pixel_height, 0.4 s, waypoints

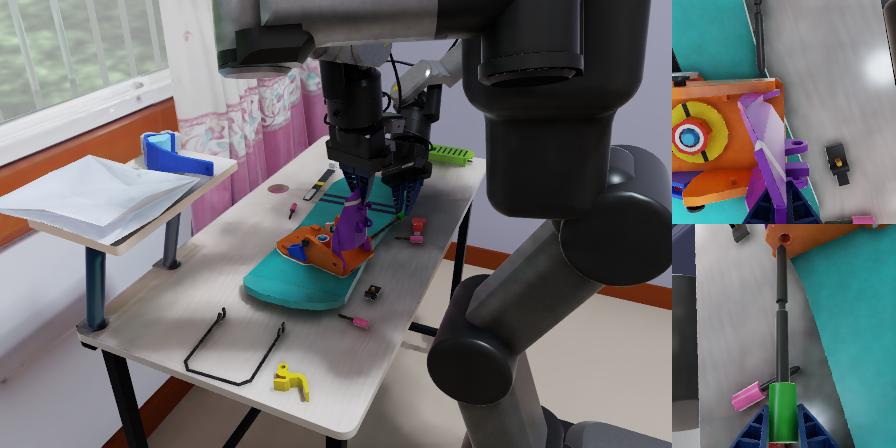R 142 559 1026, -14 61 -78, -70 50 51, 15. L 43 443 864, 10 99 14, 79 1 -61, 4. Camera 601, 0 50 87, 100 0 0

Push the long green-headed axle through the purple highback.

R402212042500500500485 L361198158500500500496
